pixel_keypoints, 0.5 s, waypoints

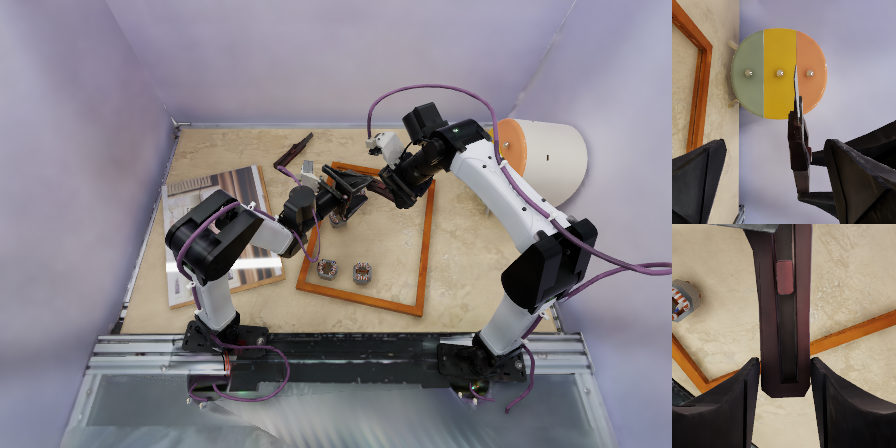R 159 -64 785, -33 24 91, 60 -69 40, 36. L 71 -91 835, 70 -59 39, 8 -49 -87, 72. Camera 856, 0 -48 -88

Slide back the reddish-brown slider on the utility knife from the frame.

R596434500564464509568456491 L499483502533425504529455496
